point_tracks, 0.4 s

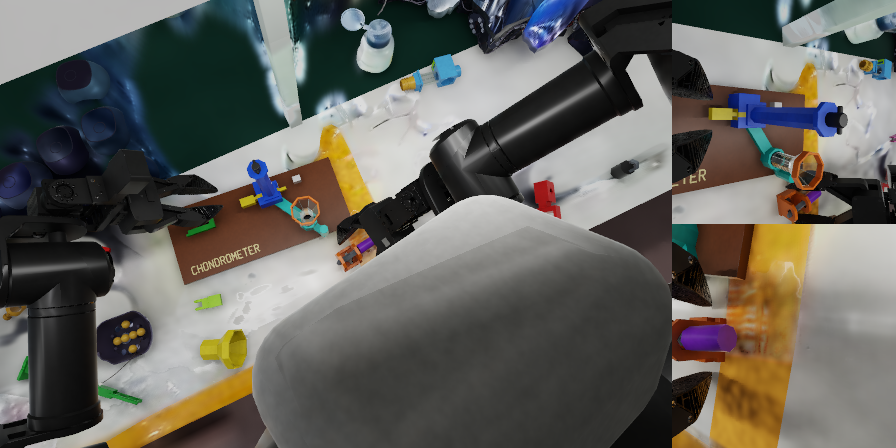R 29 64 865, -42 44 79, 55 82 -16, 60. L -216 -44 784, 66 -9 75, 35 91 -20, 27. Camera 873, 0 -20 -98
0: (381.7, 230.0, 0.770)
1: (339.2, 239.7, 0.872)
2: (362.2, 273.8, 0.859)
10: (148.0, 203.1, 0.694)
11: (218.1, 211.3, 0.779)
12: (210.2, 187.4, 0.788)

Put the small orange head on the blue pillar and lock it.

0: (381.1, 229.9, 0.770)
1: (344.4, 248.2, 0.868)
2: (355.5, 264.8, 0.861)
10: (148.0, 203.0, 0.694)
11: (218.2, 211.7, 0.779)
12: (210.1, 187.0, 0.788)
